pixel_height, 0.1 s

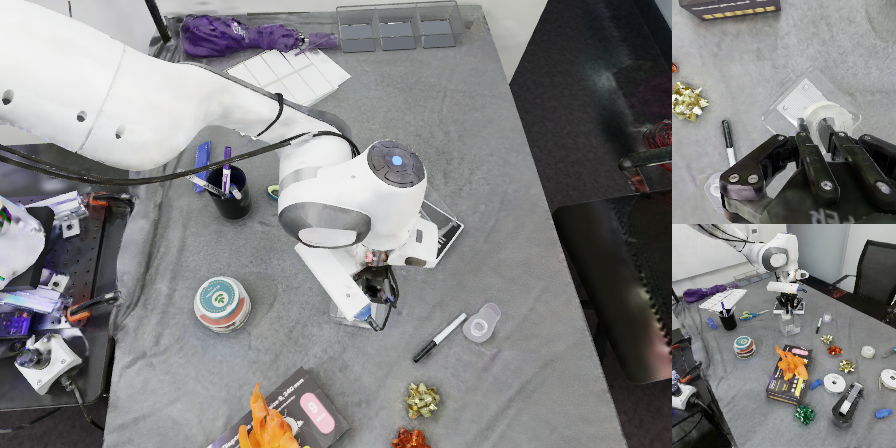R 46 772 261, -7 99 -10, -56 5 83, 20. Camera 894, 0 89 45, 100 0 0

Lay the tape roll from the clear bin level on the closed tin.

R361288123502498501480
